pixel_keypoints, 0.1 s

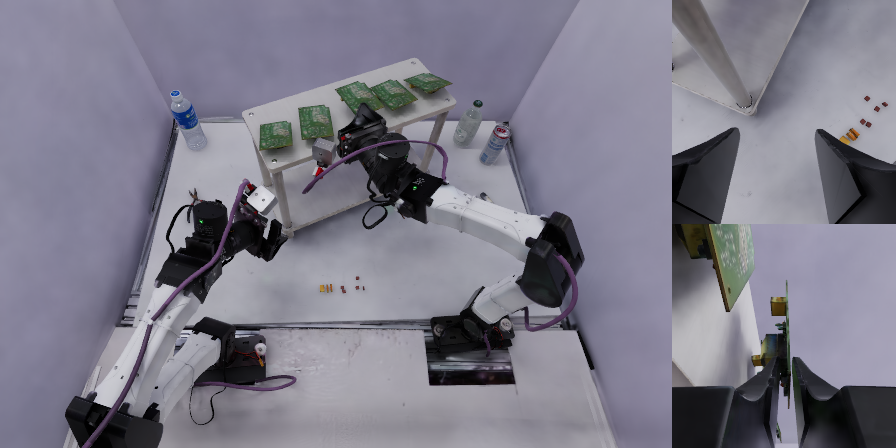R 54 -241 791, -44 -79 43, 3 -49 -87, 9. L -139 10 831, 59 -37 72, 76 57 -33, 60. Camera 941, 1 -51 -86

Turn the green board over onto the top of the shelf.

R551402527523357536525335524 L396541500452523499425491501
